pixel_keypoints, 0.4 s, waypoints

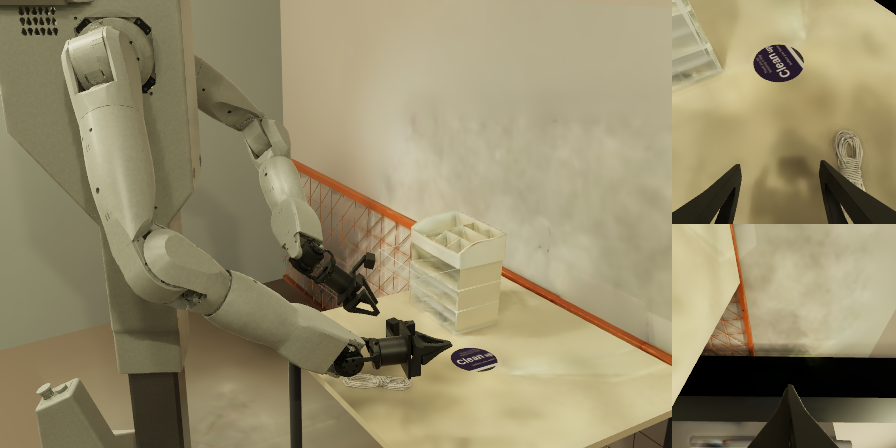R 226 248 1456, 98 -9 17, -3 -94 -34, 0. L 94 205 1747, 78 59 21, -2 35 -94, 57. Base. Camera 943, 0 -94 -34

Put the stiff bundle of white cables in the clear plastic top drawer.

R551692502607689502607677502 L493603490530658486531633490 B500500500
